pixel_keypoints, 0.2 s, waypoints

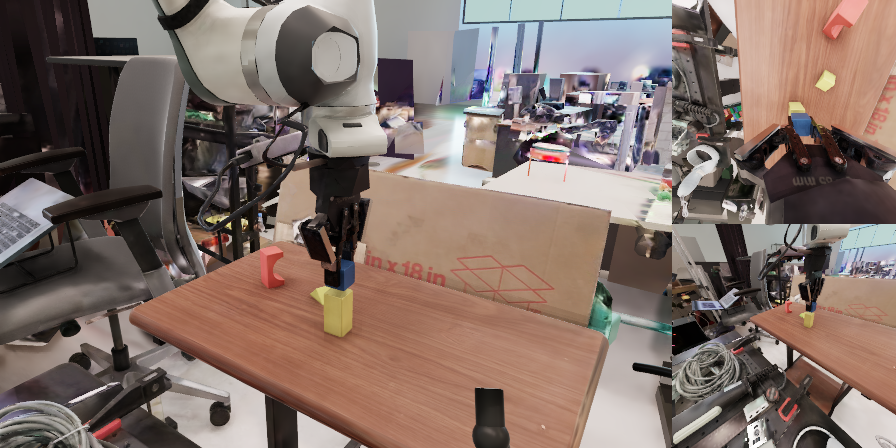R 4 64 640, 0 94 34, 51 -30 81, 30. Camera 369, 0 -94 -34

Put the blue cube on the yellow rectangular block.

R502445503498579522505570484
